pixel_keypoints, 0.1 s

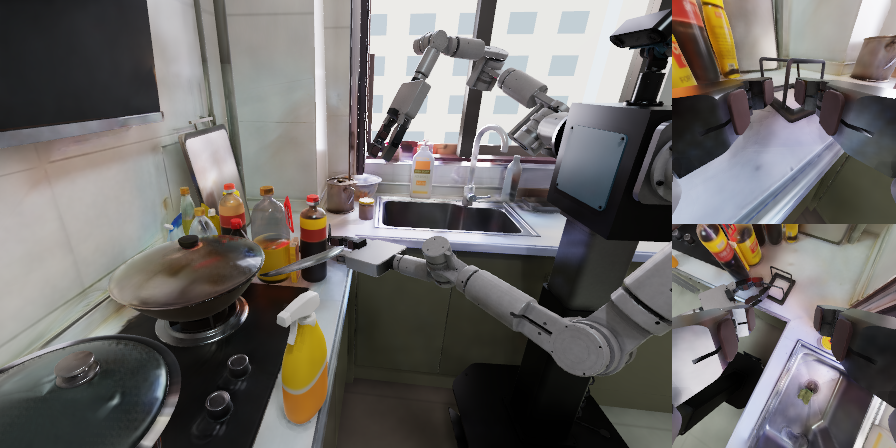R 158 -251 1232, -46 88 13, -28 -28 92, 101. L -32 68 1166, -71 -14 69, 70 -26 67, 43. Camera 767, 0 -92 -38

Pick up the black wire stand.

R558355498549402499537397499 L514538508494525504483532510
